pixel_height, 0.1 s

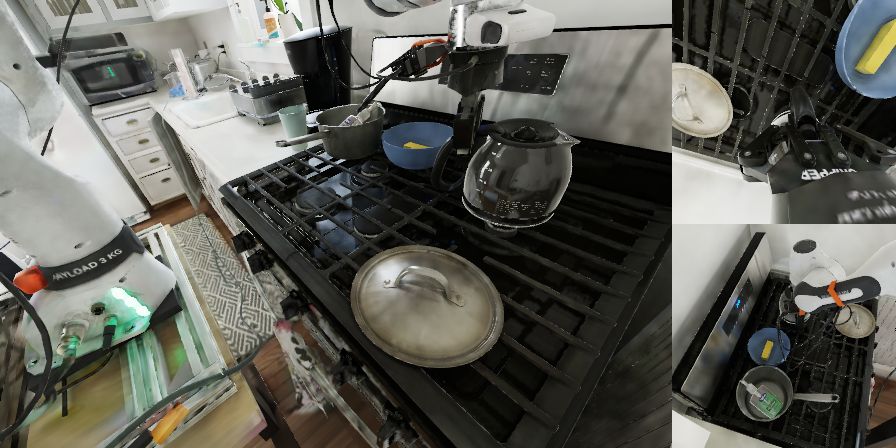R 202 230 453, 2 100 -4, 49 2 87, 32. Camera 386, -8 62 78, 99 12 0

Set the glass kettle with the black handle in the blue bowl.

R466156153503498499468
